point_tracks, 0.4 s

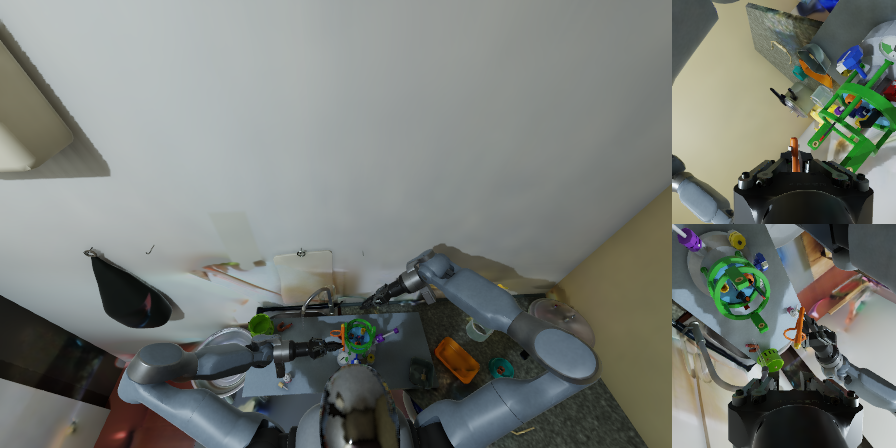R 100 297 936, -74 53 41, -34 22 -91, 27. L 18 458 968, 99 -3 14, -15 -9 98, 11. Camera 1313, -1 -70 -72
0: (390.6, 291.6, 0.887)
1: (364.9, 302.3, 0.958)
2: (361.8, 308.9, 0.915)
10: (308.7, 348.7, 0.951)
11: (340.0, 343.2, 0.983)
12: (341.4, 347.7, 0.953)

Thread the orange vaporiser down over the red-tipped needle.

0: (381.2, 300.9, 0.863)
1: (359.0, 315.9, 0.931)
2: (357.7, 325.3, 0.887)
10: (311.3, 350.4, 0.944)
11: (343.8, 348.4, 0.954)
12: (344.0, 352.8, 0.935)
